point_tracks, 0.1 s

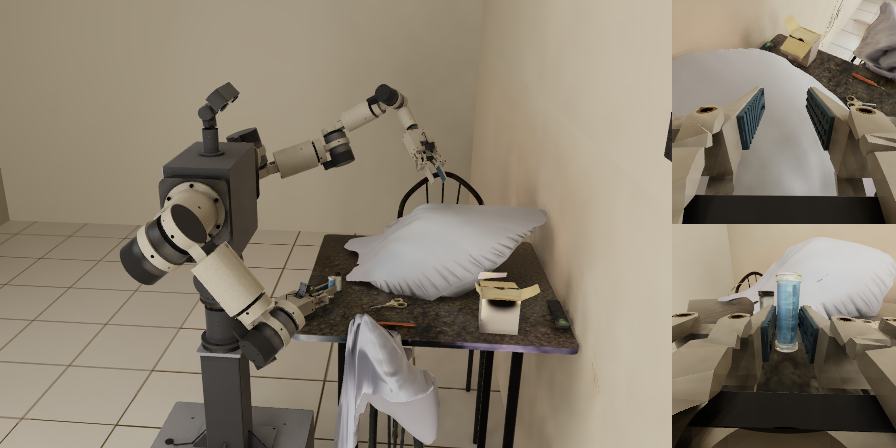R -21 189 1919, 67 -25 70, 74 23 -63, 19. L 319 -143 2065, 35 84 -42, -89 16 -43, 36. Camera 876, 0 -94 -34
0: (299.6, 302.9, 1.835)
1: (323.9, 287.1, 1.931)
2: (333.8, 291.0, 1.906)
10: (422.2, 147.9, 2.115)
11: (430.4, 179.4, 2.053)
12: (445.0, 177.1, 2.077)

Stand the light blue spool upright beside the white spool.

0: (299.7, 303.6, 1.836)
1: (326.4, 288.7, 1.926)
2: (331.5, 290.7, 1.913)
10: (422.3, 147.9, 2.115)
11: (430.3, 179.5, 2.053)
12: (445.2, 177.2, 2.077)
